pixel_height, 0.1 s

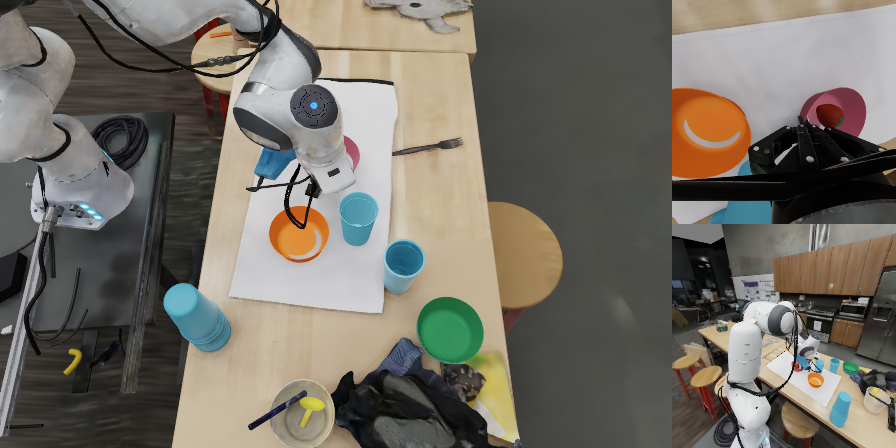R -24 865 547, 1 97 24, 34 -23 91, 3. Camera 902, 0 89 45, 100 0 0

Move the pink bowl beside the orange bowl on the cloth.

R321172067500500500498
